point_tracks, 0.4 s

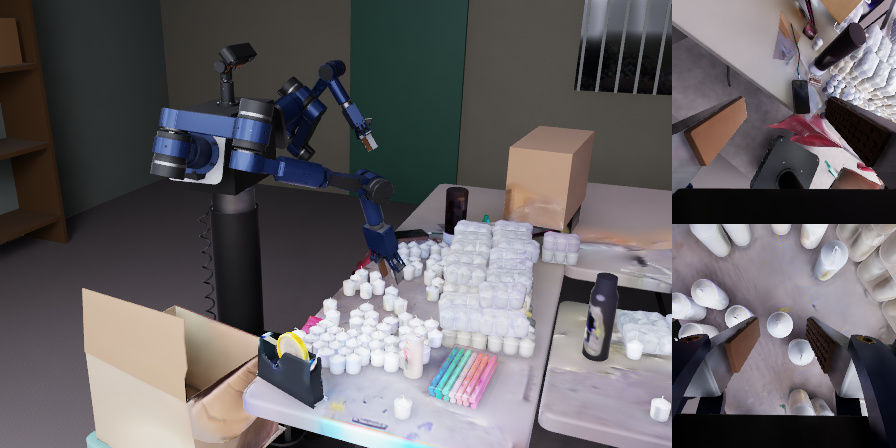R 159 149 1819, 27 79 55, 67 26 -70, 48. L 137 -278 2366, 52 85 11, 16 3 -99, 75. Camera 847, 0 -94 -34
0: (382.0, 243.5, 1.754)
1: (383.0, 272.5, 1.843)
2: (400.3, 279.9, 1.795)
10: (356.1, 121.2, 2.353)
11: (375.6, 148.0, 2.319)
12: (370.1, 150.3, 2.413)

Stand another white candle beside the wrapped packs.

0: (379.2, 244.2, 1.749)
1: (379.2, 272.8, 1.839)
2: (397.7, 280.2, 1.793)
